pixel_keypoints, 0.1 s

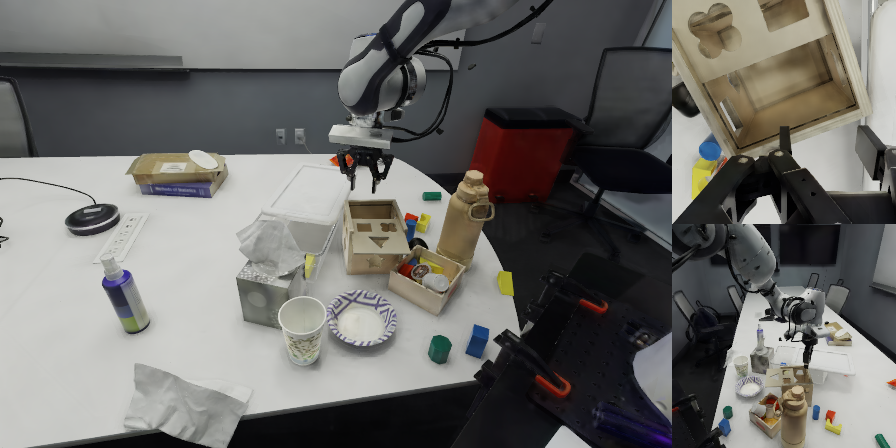R 71 -93 883, 0 84 54, -95 -17 27, 52. Camera 609, 3 -82 -57

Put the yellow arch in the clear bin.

R561377540568445538544439536
